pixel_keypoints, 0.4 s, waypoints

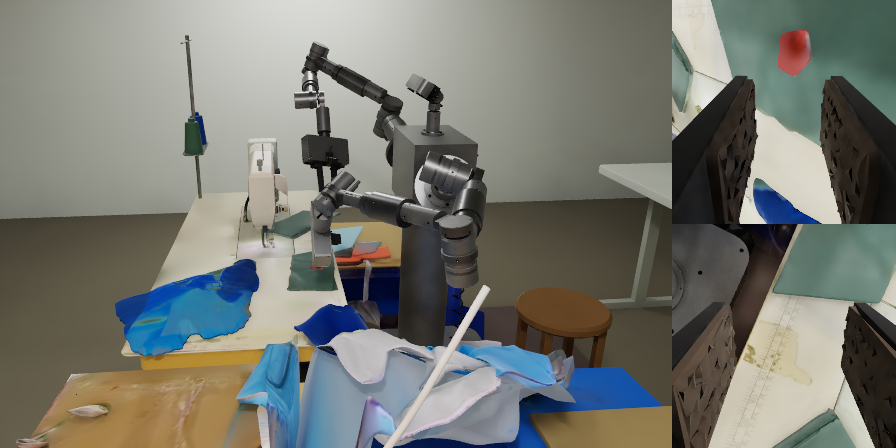R -25 -115 1867, 7 98 -18, -86 -3 -51, 38. L -48 70 1599, -8 38 92, 7 92 -38, 22. Camera 951, 0 -94 -34

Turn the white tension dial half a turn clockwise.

R496421493488473520484476511 L485515500483548501482530499
